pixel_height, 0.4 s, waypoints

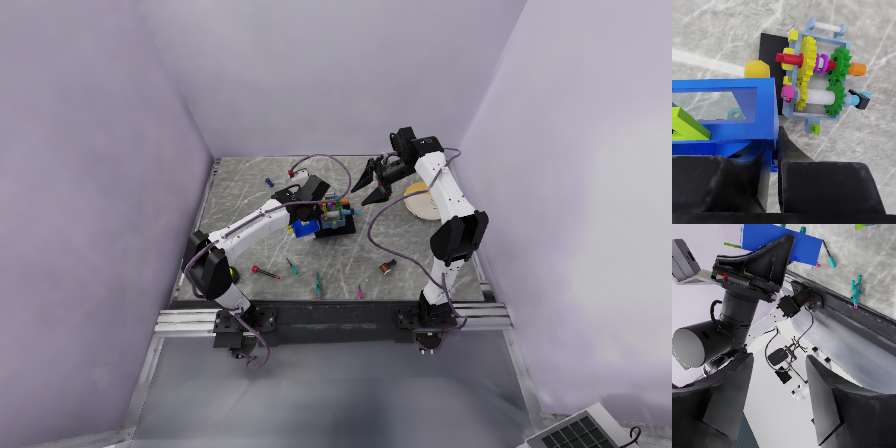R 83 633 499, -81 58 -6, 58 77 -28, 54. L -69 756 520, -1 73 68, 94 -22 25, 6. Camera 937, 1 85 53, 100 -2 0

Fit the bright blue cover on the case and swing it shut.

R360195306502501501499 L325210226526519512494
